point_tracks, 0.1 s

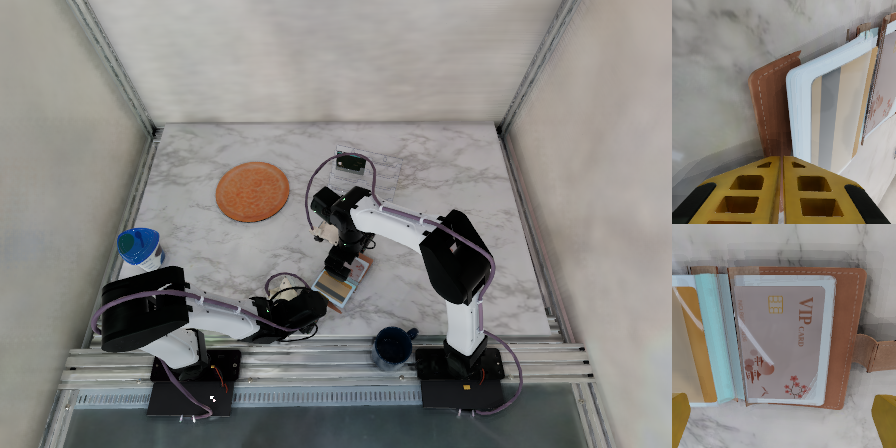R 38 90 989, 3 51 86, 52 -75 42, 92. L -34 197 976, 44 -9 89, 47 -82 -31, 0. Camera 954, 1 -51 -86
0: (351.1, 236.7, 0.886)
1: (339.5, 276.8, 0.965)
2: (361.6, 242.3, 1.013)
10: (297.3, 316.2, 0.869)
11: (324.4, 299.0, 0.973)
12: (320.8, 305.0, 0.979)

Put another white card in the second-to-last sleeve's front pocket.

0: (351.1, 237.1, 0.885)
1: (338.0, 277.3, 0.964)
2: (360.7, 243.2, 1.013)
